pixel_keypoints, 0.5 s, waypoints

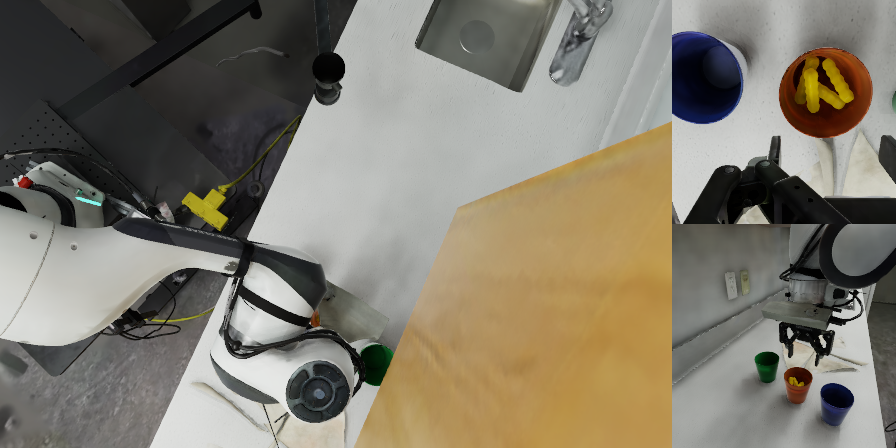R -26 208 837, -2 7 100, 85 53 -2, 75. Camera 966, 0 -7 -100

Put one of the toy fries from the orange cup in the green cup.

R488666508467630507513667506
